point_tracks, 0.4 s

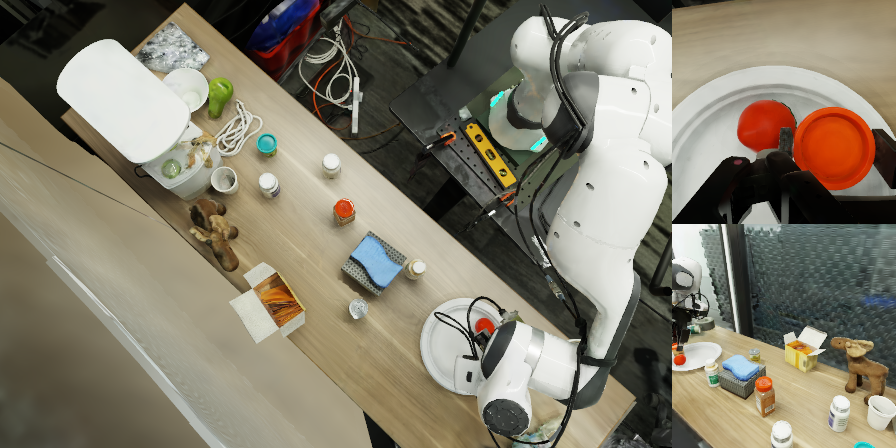R 364 276 1071, 30 -8 95, 63 77 -13, 51. Camera 1165, 0 -19 -98
0: (500.2, 367.1, 0.957)
1: (488.2, 334.8, 1.076)
2: (509.5, 360.0, 1.067)

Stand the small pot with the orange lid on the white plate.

0: (498.4, 365.4, 0.964)
1: (492.2, 341.6, 1.080)
2: (501.6, 352.6, 1.076)
